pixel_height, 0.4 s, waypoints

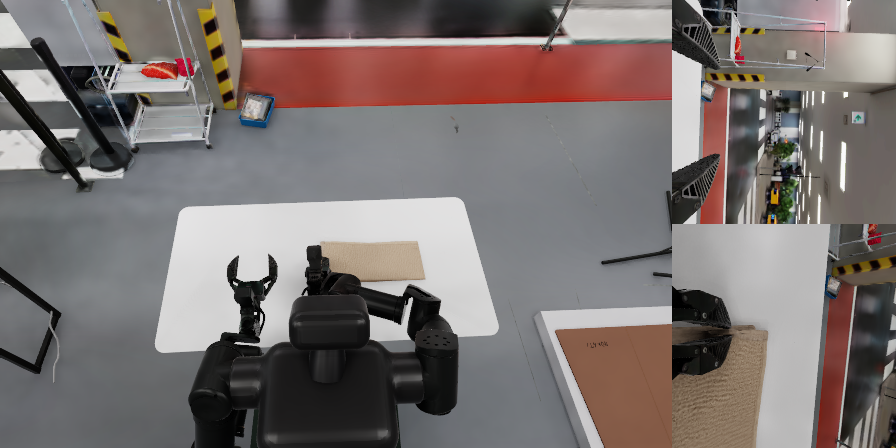R -30 1337 709, 4 62 78, 100 -9 3, 9. L -243 1147 639, -6 -7 100, 100 -4 5, 95. Camera 1374, 2 84 54, 100 -2 0

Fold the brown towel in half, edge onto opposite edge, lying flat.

R320260032500500500491
